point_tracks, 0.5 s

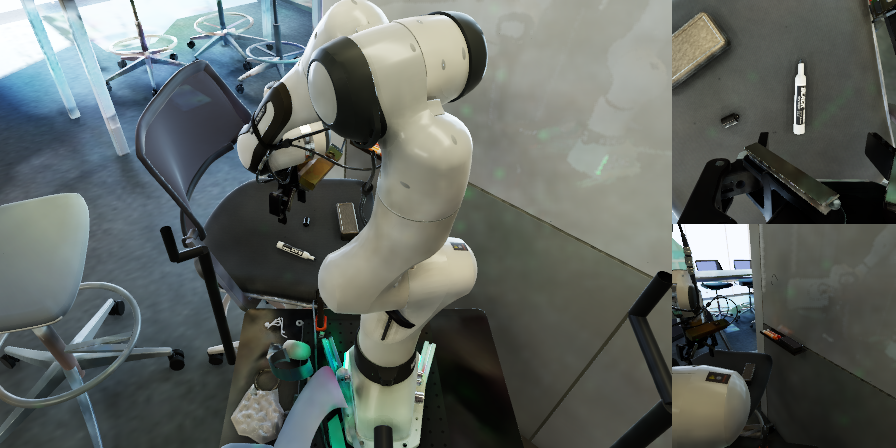R -110 -30 1143, -1 73 69, -47 60 -64, 88. Camera 895, 1 -72 -69
0: (289.7, 174.1, 1.060)
1: (303.5, 200.0, 1.177)
2: (280.8, 225.0, 1.108)

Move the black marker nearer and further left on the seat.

done
